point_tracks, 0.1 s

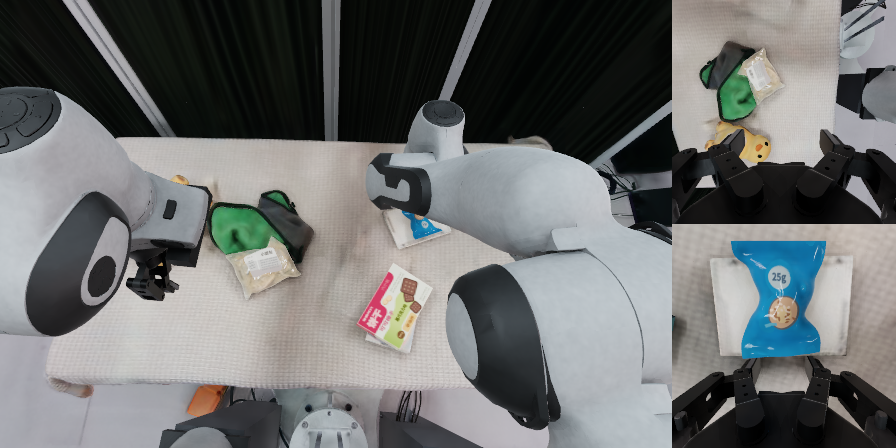R 179 -63 927, 0 38 93, -95 29 -12, 53. L -235 48 557, -3 37 93, -9 92 -37, 85. Camera 851, 1 -37 -93
0: (417.7, 174.4, 0.816)
1: (421.3, 194.5, 0.932)
2: (394.3, 202.8, 0.923)
10: (142.8, 227.2, 0.445)
11: (169.9, 290.8, 0.537)
12: (187.3, 223.7, 0.576)

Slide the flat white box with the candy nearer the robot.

0: (426.6, 192.2, 0.794)
1: (428.1, 209.0, 0.911)
2: (401.8, 219.9, 0.899)
